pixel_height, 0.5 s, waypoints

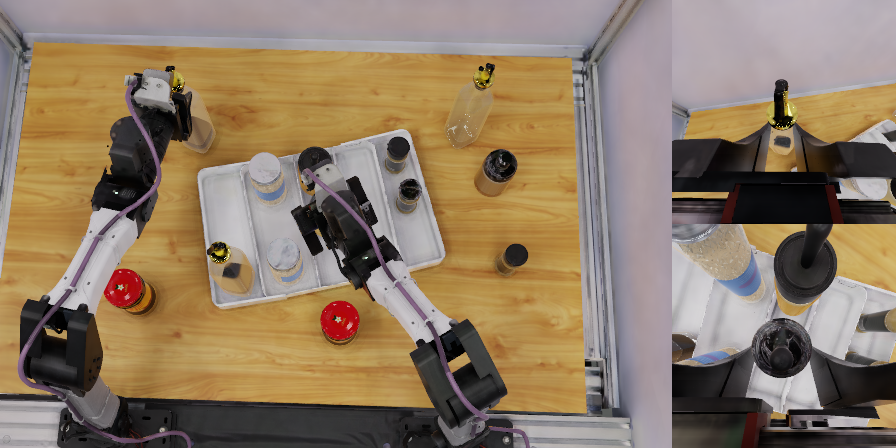R -15 1390 373, -36 69 63, 87 -1 50, 80. L -273 1236 548, 21 23 95, 98 -1 -21, 35. Camera 1465, 0 97 25, 100 0 0

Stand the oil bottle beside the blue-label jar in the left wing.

R342229150500492500501 L171084346513514498482
